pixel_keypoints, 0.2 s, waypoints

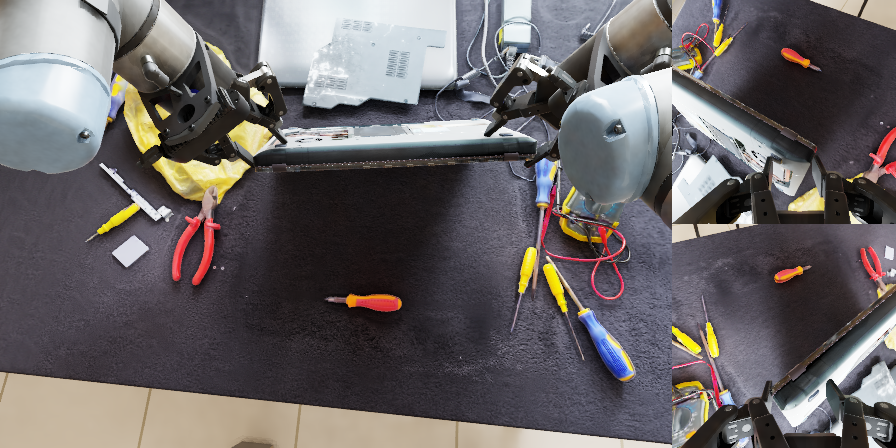R 213 -97 574, -35 34 87, -81 -58 -10, 60. L -88 -94 580, 42 34 84, -81 55 18, 45. Camera 702, -4 -30 -95

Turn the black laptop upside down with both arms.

R748391512680449521655421519 L368387516424441518440425526
